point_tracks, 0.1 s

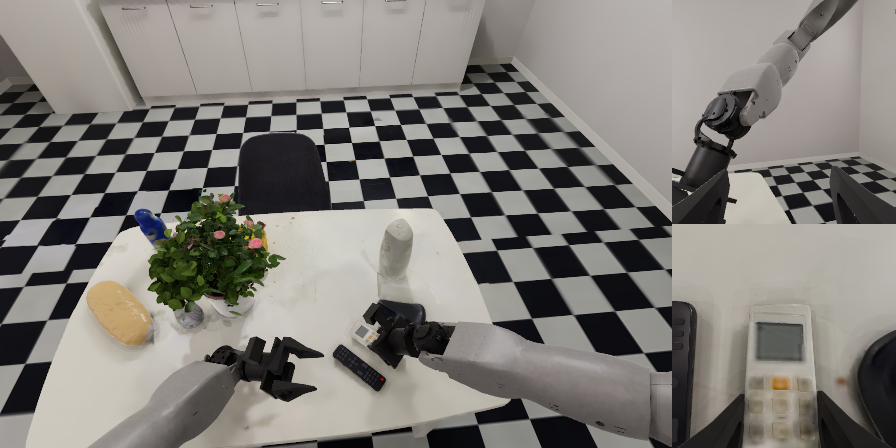R 103 298 849, -46 27 85, 61 -60 52, 44. L -43 287 650, 92 -9 -37, -18 74 -64, 61. Base. Camera 862, 0 -66 -75
0: (406.3, 341.9, 0.748)
1: (369.3, 350.2, 0.832)
2: (382.8, 330.8, 0.866)
10: (262.7, 366.6, 0.694)
11: (309.4, 392.9, 0.624)
12: (318.8, 350.2, 0.676)
base: (0.000, 0.000, 0.000)

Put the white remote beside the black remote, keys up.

0: (405.7, 342.0, 0.749)
1: (373.3, 343.1, 0.845)
2: (377.6, 337.0, 0.856)
10: (262.7, 366.5, 0.694)
11: (309.3, 393.1, 0.623)
12: (318.8, 350.0, 0.676)
